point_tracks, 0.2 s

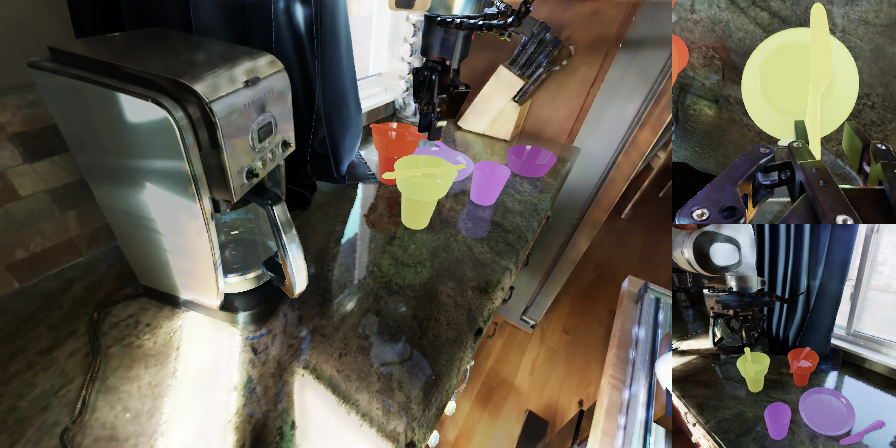R 163 -165 566, -1 80 60, 26 59 -77, 33. Camera 428, 1 -79 -61
0: (444.0, 52.6, 0.494)
1: (422.3, 124.1, 0.587)
2: (436.9, 135.2, 0.546)

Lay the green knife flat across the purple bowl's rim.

0: (444.4, 54.2, 0.495)
1: (422.4, 125.3, 0.587)
2: (437.0, 136.5, 0.547)
